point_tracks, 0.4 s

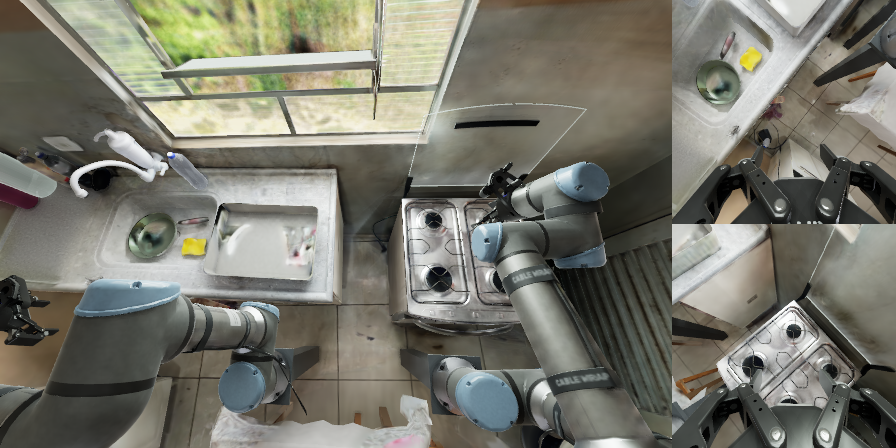R 434 -22 794, -8 18 98, 68 -71 19, 87. L -769 254 723, 8 37 92, 61 71 -34, 88. Camera 1083, -8 -37 -93
0: (510.8, 206.7, 0.677)
1: (471.3, 229.6, 0.784)
2: (492.1, 204.2, 0.804)
10: (-3.5, 315.2, 0.612)
11: (57.2, 334.8, 0.704)
12: (47.3, 301.7, 0.741)

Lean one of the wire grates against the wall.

0: (500.2, 219.3, 0.802)
1: (470.1, 244.4, 0.894)
2: (474.5, 216.6, 0.932)
10: (-3.4, 315.2, 0.612)
11: (57.3, 334.8, 0.705)
12: (47.4, 301.7, 0.741)
